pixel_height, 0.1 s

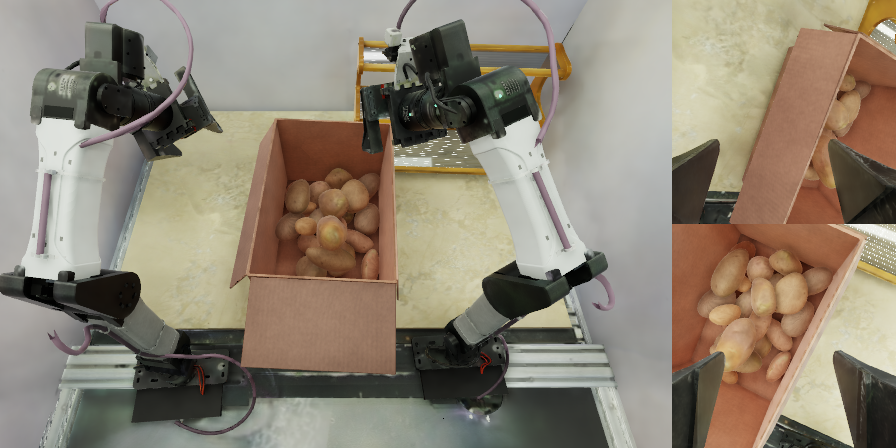R 98 494 449, -36 71 60, 91 13 39, 88. L -259 514 465, 12 78 62, 88 -37 30, 88. Camera 859, 1 88 48, 100 -1 0

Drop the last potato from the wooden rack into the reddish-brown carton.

R390147346491500494501 L195137345500500500501
